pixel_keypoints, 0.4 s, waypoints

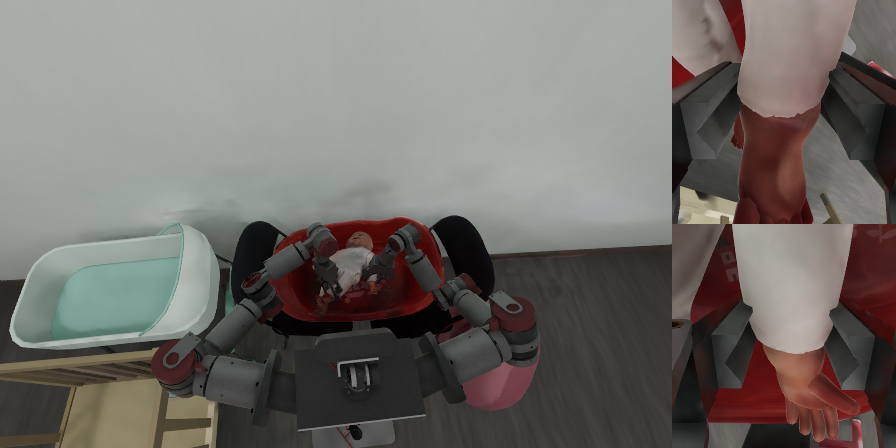R 152 239 1441, -15 49 86, 98 17 7, 33. L -17 278 1332, 14 73 67, 72 39 -57, 42. Camera 1628, -2 -49 -87

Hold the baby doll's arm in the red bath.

R536549490530572486534570486 L491570470502603474498602455
